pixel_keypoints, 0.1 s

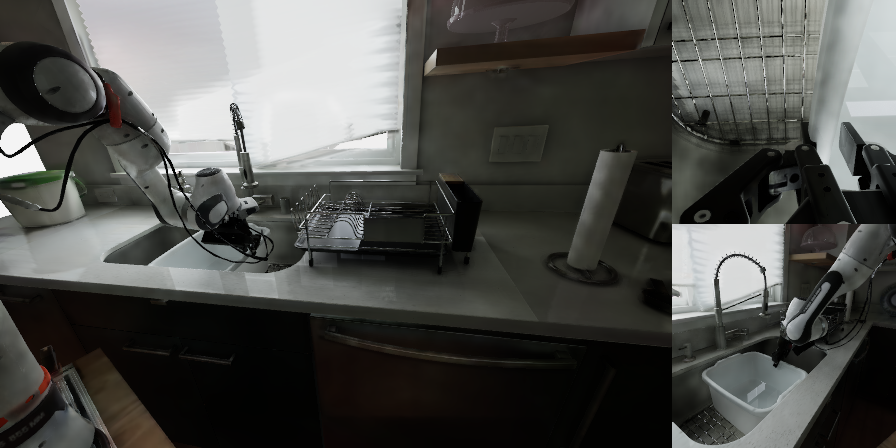R -310 103 988, 12 72 68, -97 -5 24, 26. Camera 417, -5 -92 -40

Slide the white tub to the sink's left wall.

R402506501416542503412542497
